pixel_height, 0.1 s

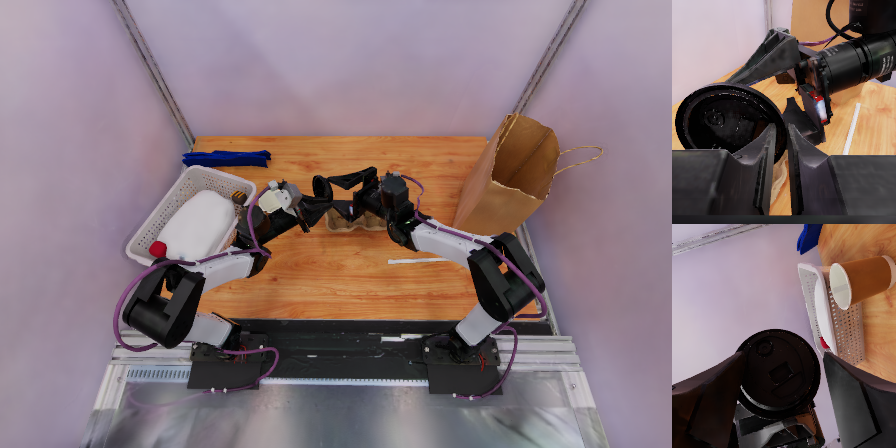R -10 730 534, -71 22 66, 2 95 -30, 74. L -28 712 485, 86 -17 48, 49 0 -87, 10. Camera 954, -1 86 51, 100 1 0

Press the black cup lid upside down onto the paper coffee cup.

R331190237503496502487 L327203242500500500493
